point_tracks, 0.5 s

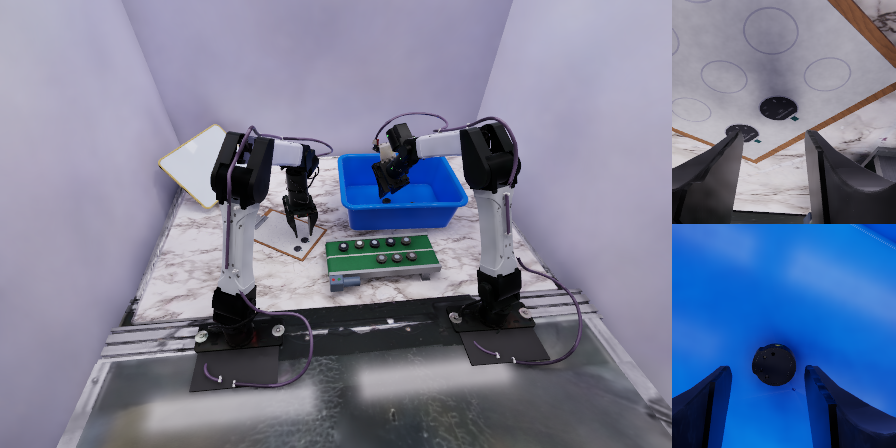R 173 -113 1087, -29 27 92, 86 -34 38, 46. L -100 19 964, -1 74 67, 96 -17 20, 39. Camera 710, 0 -73 -68
0: (403.8, 176.5, 0.977)
1: (378.8, 193.8, 1.074)
2: (394.4, 188.1, 1.099)
10: (300.4, 199.1, 0.883)
11: (312.6, 228.7, 0.970)
12: (293.3, 232.1, 0.958)

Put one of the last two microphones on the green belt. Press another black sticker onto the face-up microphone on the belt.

0: (403.7, 181.9, 0.992)
1: (379.3, 198.6, 1.090)
2: (394.6, 192.8, 1.114)
10: (301.4, 205.4, 0.900)
11: (313.4, 234.0, 0.986)
12: (294.4, 237.4, 0.974)
